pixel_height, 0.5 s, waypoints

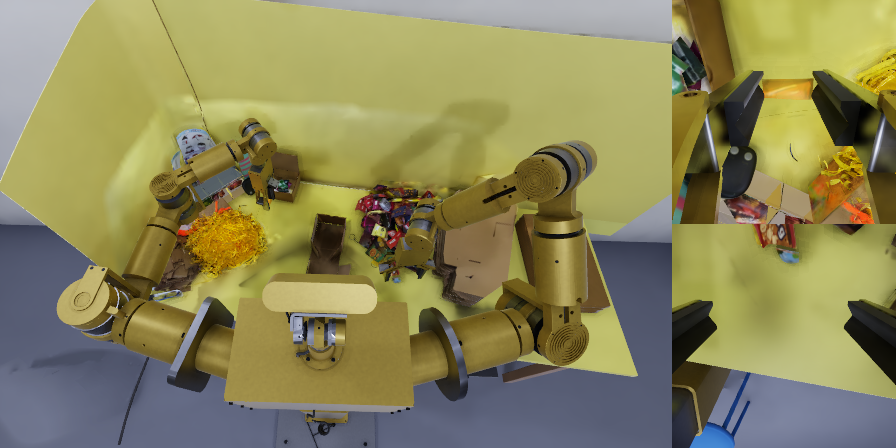R 219 1072 408, 0 100 -5, 100 1 9, 90. L -229 1131 720, -1 100 0, -30 0 -95, 36. Camera 1198, 1 87 49, 100 -1 0

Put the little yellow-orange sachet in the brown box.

R402277125501500499501 L269201073500499500493
